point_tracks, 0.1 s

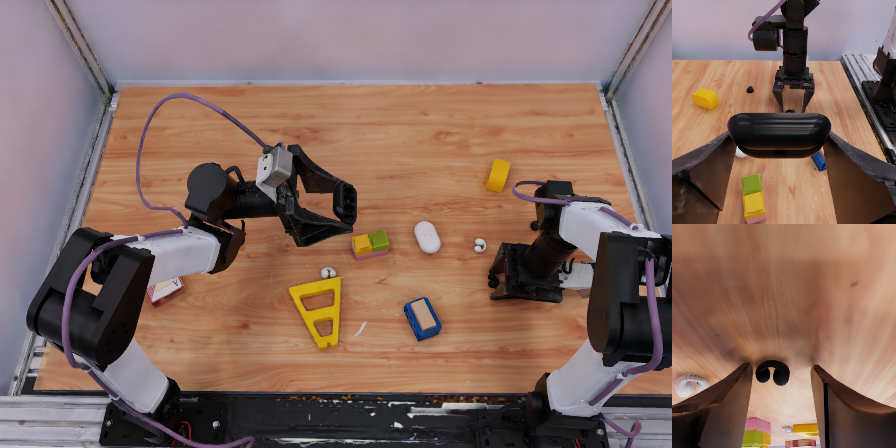R 299 109 1004, -9 52 85, -11 84 -52, 50. L 13 -28 836, 99 -6 -15, -2 86 -52, 68. Camera 943, -3 -50 -86
0: (524.3, 252.7, 0.902)
1: (498.3, 266.8, 1.022)
2: (499.9, 301.0, 0.986)
10: (268.1, 211.1, 0.854)
11: (343.8, 230.8, 0.813)
12: (344.7, 182.2, 0.859)

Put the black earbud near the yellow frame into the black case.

0: (524.8, 251.9, 0.903)
1: (498.7, 264.2, 1.024)
2: (499.9, 298.8, 0.989)
10: (268.1, 211.0, 0.854)
11: (344.0, 219.0, 0.823)
12: (344.5, 193.0, 0.848)
